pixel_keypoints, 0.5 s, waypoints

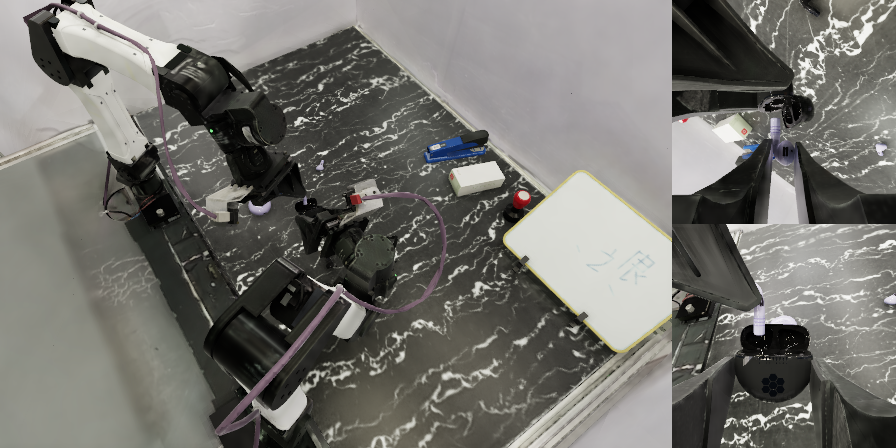R -39 -19 804, -53 -73 43, 81 -29 51, 50. L -74 -54 784, 40 68 61, -76 -12 63, 14. Camera 831, 0 -54 -84

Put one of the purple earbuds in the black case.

R514560500472488514484482486 L424382506455460500463462511
